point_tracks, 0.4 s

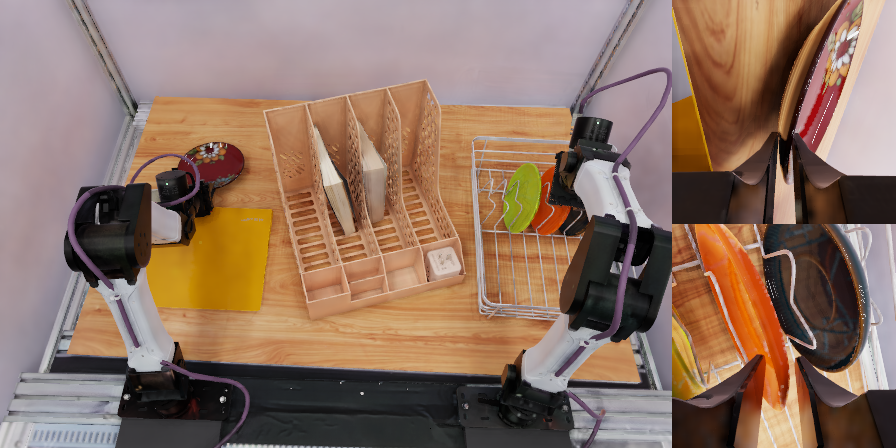R 468 -45 996, 36 4 93, 91 20 -36, 24. L -296 -84 1143, -11 -39 92, -8 -91 -40, 7. Camera 953, -2 -52 -85
0: (573.5, 196.1, 0.884)
1: (556.3, 199.5, 1.004)
2: (579.9, 203.6, 0.988)
10: (200.8, 206.1, 1.034)
11: (207.1, 182.2, 1.138)
12: (209.2, 193.2, 1.149)

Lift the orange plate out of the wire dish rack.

0: (573.6, 196.1, 0.884)
1: (562.8, 200.7, 0.999)
2: (573.5, 202.5, 0.992)
10: (199.9, 206.2, 1.025)
11: (206.0, 180.6, 1.129)
12: (209.0, 197.3, 1.144)
